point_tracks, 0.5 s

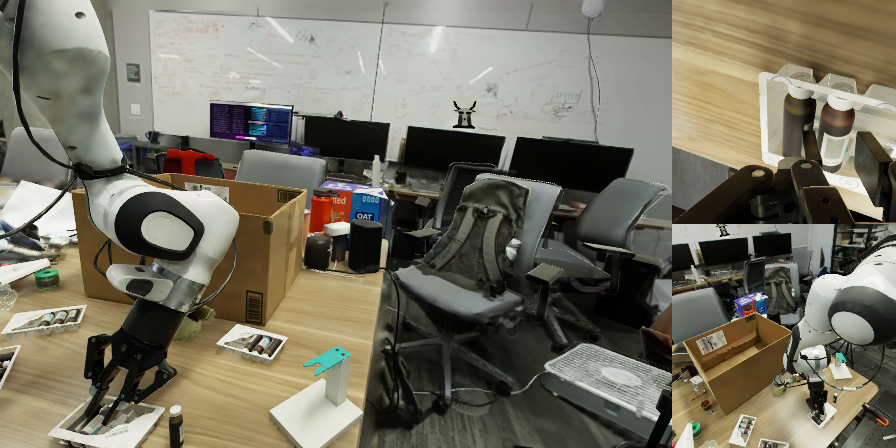R -336 268 481, -44 88 -19, 90 45 -1, 22. Camera 449, 9 -96 -27
0: (148.6, 331.5, 0.504)
1: (90.5, 403.0, 0.482)
2: (116.2, 416.1, 0.481)

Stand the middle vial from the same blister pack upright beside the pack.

0: (149.6, 338.5, 0.506)
1: (91.3, 409.6, 0.484)
2: (117.3, 423.0, 0.483)
